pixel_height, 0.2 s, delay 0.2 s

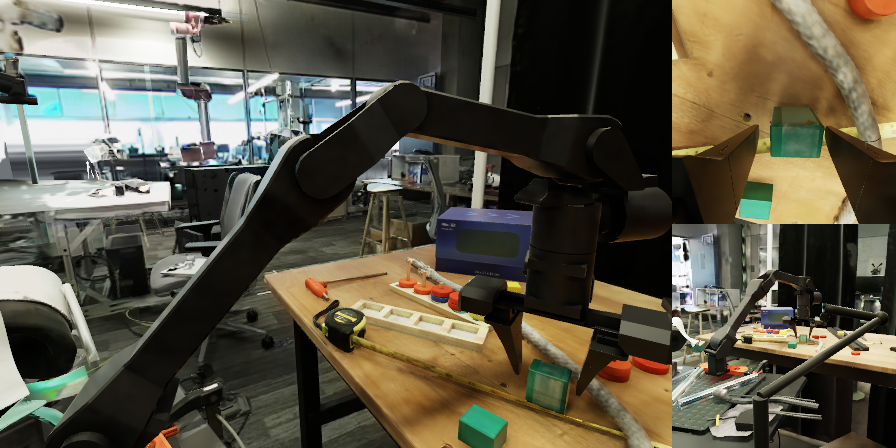R 226 249 353, 0 100 0, 77 0 -63, 54. Camera 283, 0 21 98, 100 2 0

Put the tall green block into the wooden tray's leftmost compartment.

R547375033500500500460
